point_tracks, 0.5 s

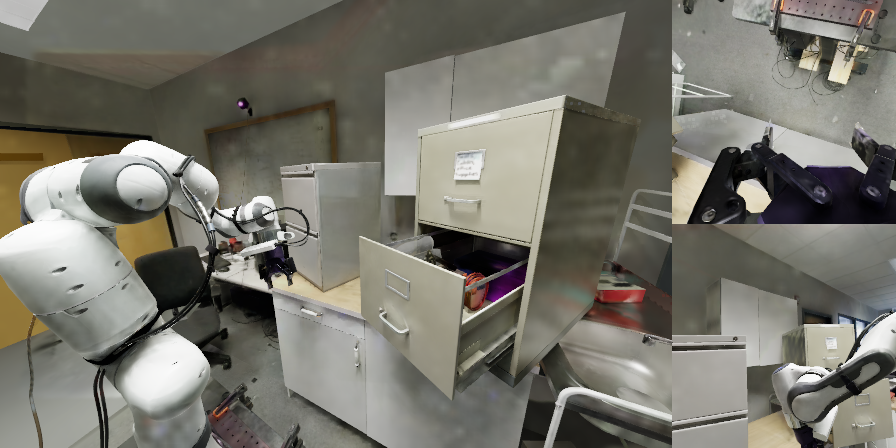R -205 239 798, 23 97 -6, -91 23 34, 83. Camera 639, -5 -97 -24
0: (274.2, 256.6, 0.805)
1: (292.7, 286.3, 0.781)
2: (269.8, 290.0, 0.816)

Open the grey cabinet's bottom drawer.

0: (268.2, 246.2, 0.860)
1: (293.3, 266.5, 0.848)
2: (273.8, 277.0, 0.878)
